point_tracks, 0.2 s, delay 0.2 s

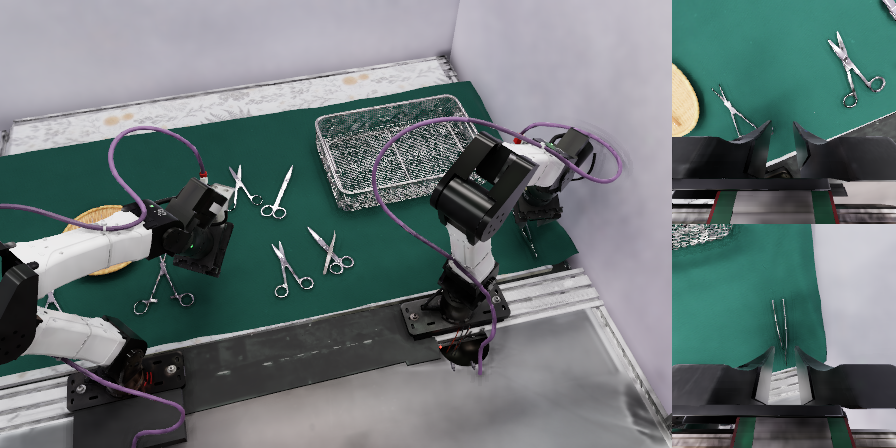R 395 -9 1227, 10 20 98, 99 -11 -8, 32. L -239 78 1132, 11 13 99, 96 23 -14, 35. Camera 1008, 0 -62 -78
0: (543.5, 206.5, 1.110)
1: (516.7, 221.2, 1.229)
2: (542.7, 218.4, 1.225)
10: (186.2, 260.9, 1.013)
11: (222.7, 269.1, 1.128)
12: (195.3, 261.9, 1.135)

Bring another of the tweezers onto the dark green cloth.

0: (538.9, 216.5, 1.129)
1: (514.6, 231.5, 1.248)
2: (540.5, 228.9, 1.242)
10: (221.9, 246.4, 1.022)
11: (253.8, 256.5, 1.136)
12: (226.6, 250.3, 1.143)
